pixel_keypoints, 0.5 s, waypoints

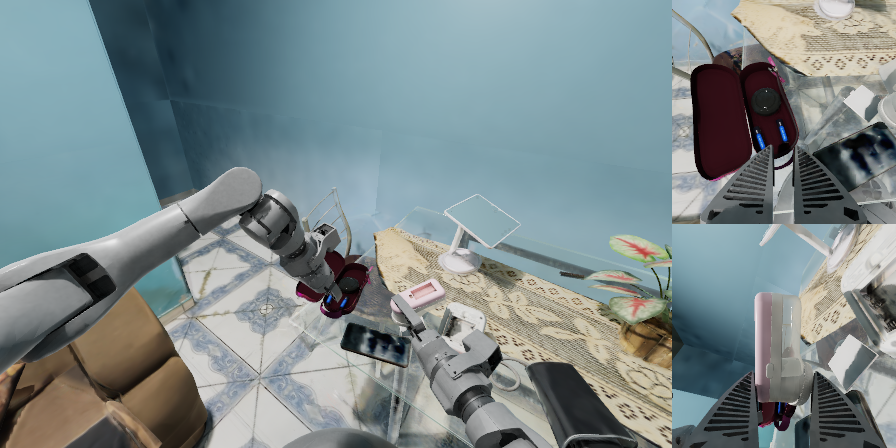R 161 211 647, -23 -29 93, 41 83 37, 74. L -8 185 717, 31 59 75, 74 34 -58, 26. Base. Camera 604, 1 -87 -50

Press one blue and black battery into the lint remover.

R595685500562618510571645491 L486580538511615530495605532 B500500500
